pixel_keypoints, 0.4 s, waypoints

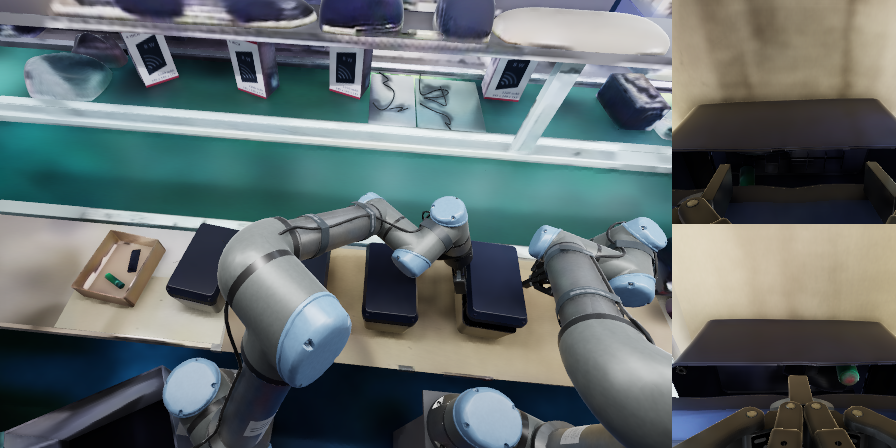R 524 166 973, -39 48 79, -16 81 -57, 0. L 354 150 999, 35 58 73, 16 -81 57, 88. Camera 1022, 2 -57 -82

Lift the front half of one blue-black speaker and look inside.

R723571521684590518685599518 L618552518622560516623610517
